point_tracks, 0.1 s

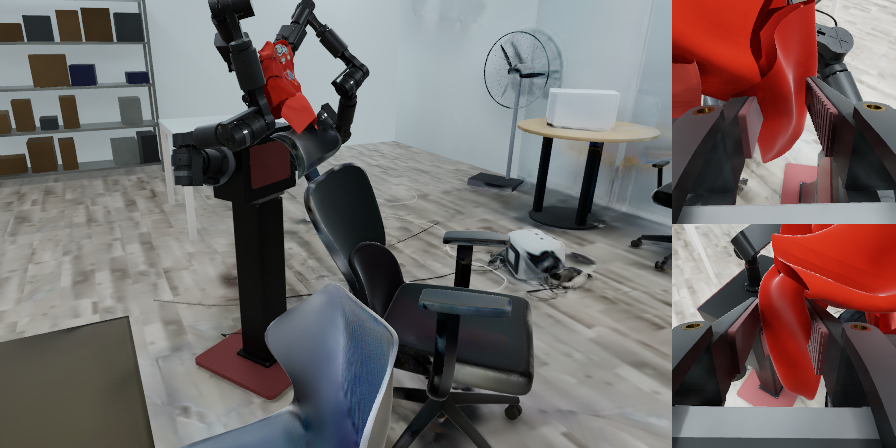R -275 -471 1629, 9 21 97, 99 3 -10, 33. L -223 -530 1757, -32 83 -45, -90 -13 41, 31. Camera 1393, 0 -94 -34
0: (240.5, 57.6, 1.513)
1: (242.6, 77.5, 1.632)
2: (258.8, 77.6, 1.627)
10: (284.5, 47.9, 1.811)
11: (265.4, 71.3, 1.768)
12: (278.0, 71.5, 1.747)

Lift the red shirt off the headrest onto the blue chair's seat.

0: (239.6, 40.7, 1.496)
1: (242.2, 62.2, 1.615)
2: (257.4, 62.2, 1.610)
10: (284.3, 34.5, 1.796)
11: (265.3, 56.9, 1.749)
12: (277.0, 57.0, 1.730)
